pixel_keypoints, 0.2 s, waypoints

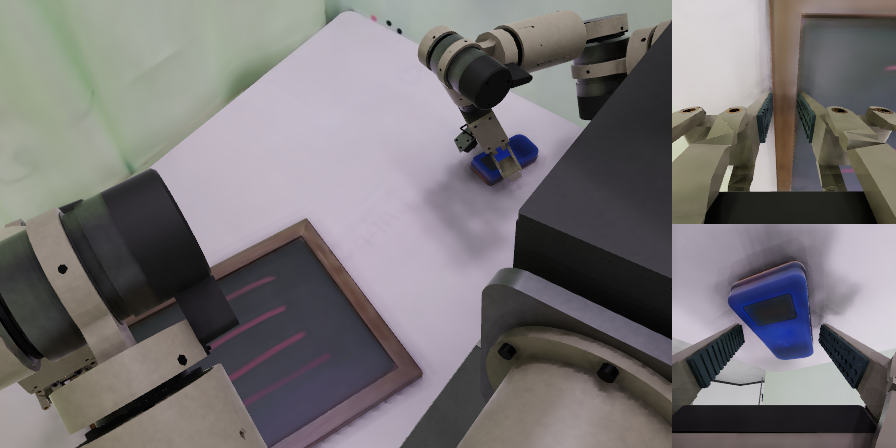R 282 -109 1101, 48 38 79, -27 -80 54, 76. L -325 221 859, 0 57 82, 84 -44 31, 25. Camera 861, 0 -57 -82

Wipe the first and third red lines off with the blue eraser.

R647349500679433501658373499 L220698500259748496244760505
